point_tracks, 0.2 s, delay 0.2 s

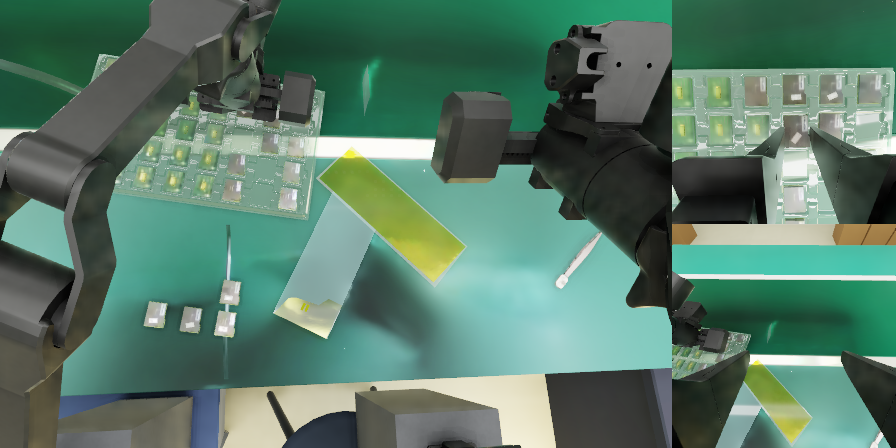R 158 -100 381, -12 -55 82, 99 -2 14, 85. L -127 -164 612, -9 1 100, 99 14 9, 21. Camera 590, 12 -27 -95
0: (603.5, 172.1, 0.283)
1: (459.8, 107.8, 0.374)
2: (572.2, 110.2, 0.389)
10: (232.4, 77.0, 0.493)
11: (259.4, 108.7, 0.614)
12: (229.9, 103.8, 0.610)

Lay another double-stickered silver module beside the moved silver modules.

0: (603.2, 172.2, 0.283)
1: (459.7, 107.9, 0.374)
2: (572.1, 110.3, 0.389)
10: (217.4, 124.6, 0.473)
11: (247.2, 147.1, 0.595)
12: (219.3, 142.7, 0.591)
